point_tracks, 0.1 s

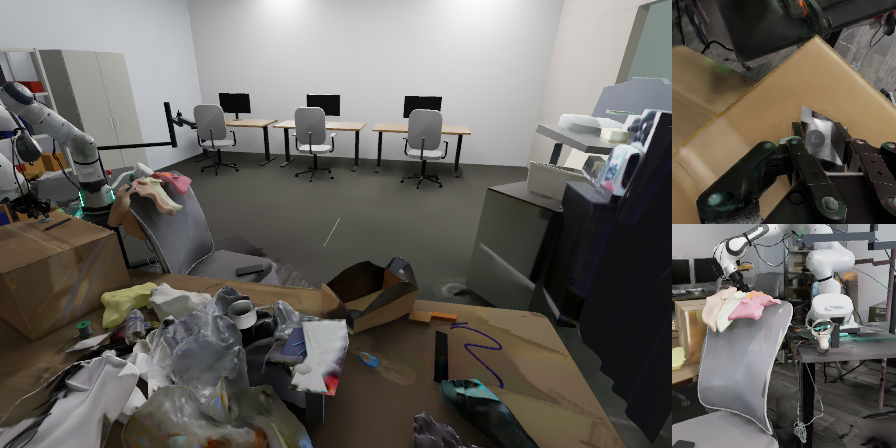R -1250 -36 1464, -15 56 81, 95 -13 27, 30. Camera 867, 0 -91 -41
0: (24.7, 197.7, 1.367)
1: (34.1, 216.2, 1.458)
2: (48.0, 214.7, 1.471)

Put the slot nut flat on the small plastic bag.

0: (28.2, 192.5, 1.377)
1: (36.7, 210.9, 1.468)
2: (51.9, 209.4, 1.483)
